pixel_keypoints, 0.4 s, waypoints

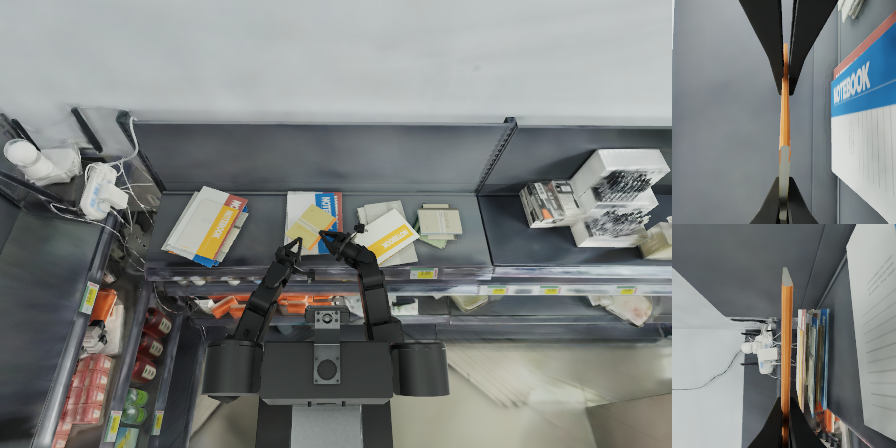R -44 32 1281, -82 -51 27, -3 50 87, 3. L -118 55 1265, 43 -77 47, -4 50 87, 3. Camera 1238, 3 -50 -87

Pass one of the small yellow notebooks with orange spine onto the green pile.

R517544500487513504487516498 L445572500464531509463520490
